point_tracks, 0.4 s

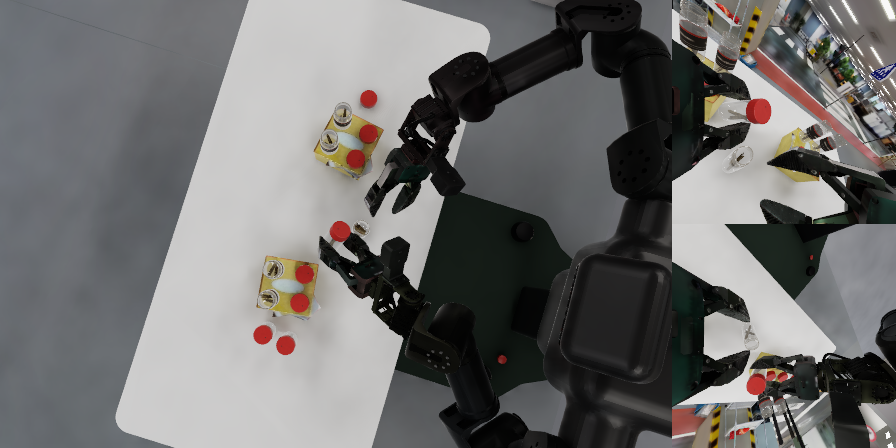R 102 -24 1242, -33 69 65, -83 12 -54, 57. L -14 29 1237, -59 -56 58, 79 -29 54, 38. Camera 1372, 0 -7 -100
0: (405.1, 171.8, 1.164)
1: (396.4, 211.1, 1.262)
2: (368.6, 214.9, 1.221)
10: (363.7, 270.7, 1.167)
11: (340.0, 233.3, 1.252)
12: (318.5, 241.3, 1.221)

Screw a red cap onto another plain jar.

0: (406.4, 146.5, 1.174)
1: (401.1, 181.0, 1.283)
2: (375.5, 190.3, 1.244)
10: (346.5, 249.7, 1.178)
11: (329.9, 207.9, 1.254)
12: (312.0, 213.9, 1.240)
